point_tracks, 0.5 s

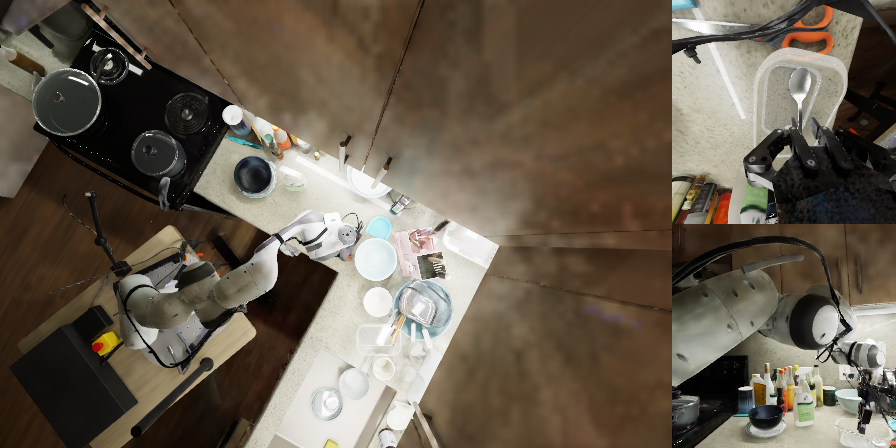R -59 53 1343, -28 5 96, -55 81 -20, 30. Camera 1555, 0 -6 -100
0: (329.8, 235.7, 1.228)
1: (325.9, 231.4, 1.348)
2: (319.7, 240.5, 1.338)

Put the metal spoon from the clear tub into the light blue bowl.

0: (329.6, 235.2, 1.256)
1: (326.1, 232.5, 1.377)
2: (320.4, 240.8, 1.366)
